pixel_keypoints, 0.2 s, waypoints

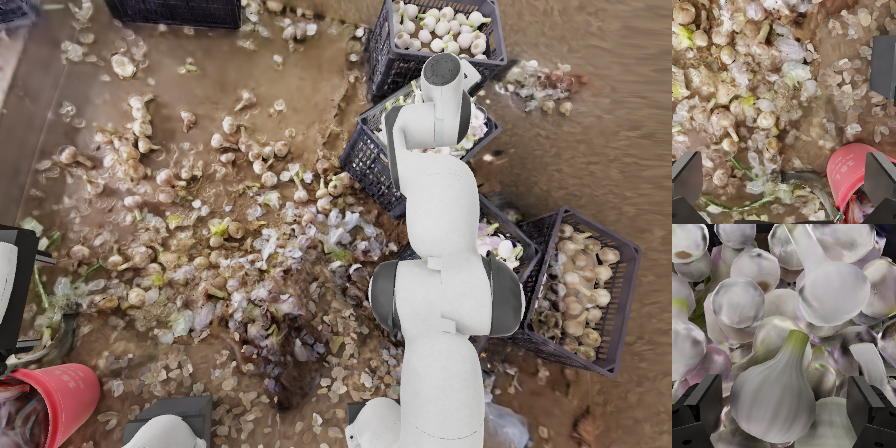R 310 -316 939, 32 -5 95, 60 78 -16, 65. L -352 90 381, -15 27 95, 4 96 -27, 85. Camera 1067, 14 -24 -96

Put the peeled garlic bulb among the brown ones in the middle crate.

R605317497595319498616354496 L118604500
